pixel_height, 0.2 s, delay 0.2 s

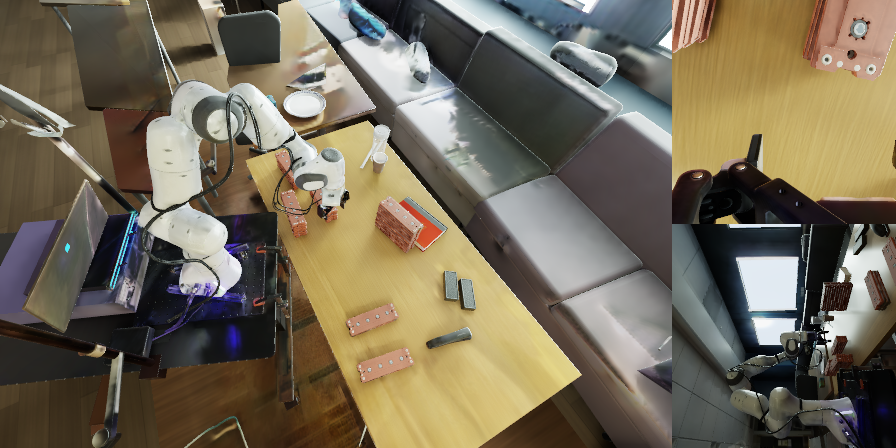R -2 1042 715, 2 100 1, 77 -2 64, 89. Camera 1173, 1 84 54, 100 -1 0

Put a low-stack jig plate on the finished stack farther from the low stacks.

R328201128499522503499
